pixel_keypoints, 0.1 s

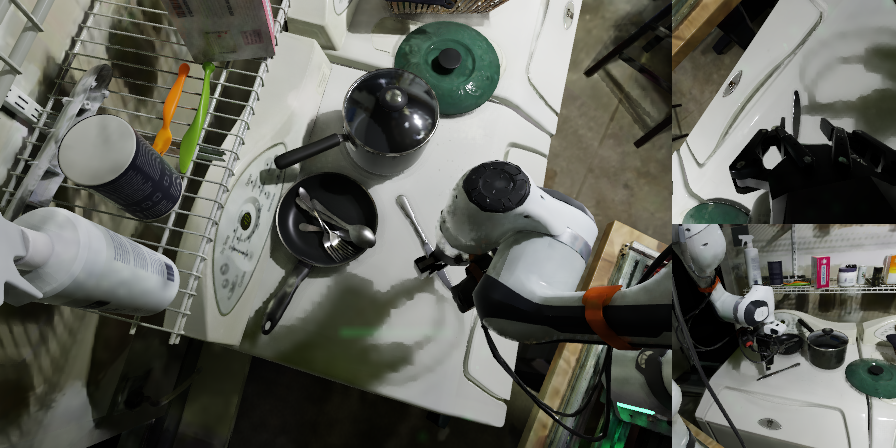R 205 76 781, 6 36 93, -90 42 -10, 60. Camera 843, 0 -27 -96

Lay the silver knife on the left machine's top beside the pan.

R638518402639537417602564417
